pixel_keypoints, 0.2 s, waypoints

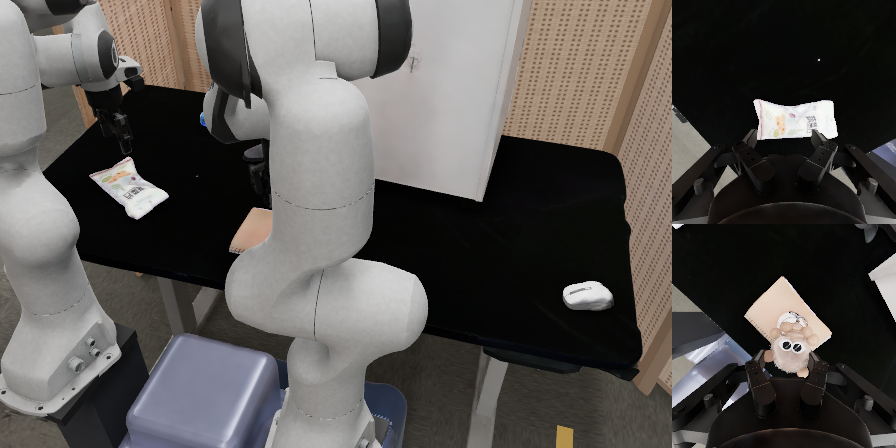R -102 -60 1255, 1 75 66, 85 -35 39, 63. L -508 -191 1446, 0 75 66, 66 50 -56, 85. Camera 936, 0 -75 -66

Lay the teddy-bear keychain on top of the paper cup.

R446388510433470511466452509 L271310500295393499272363501
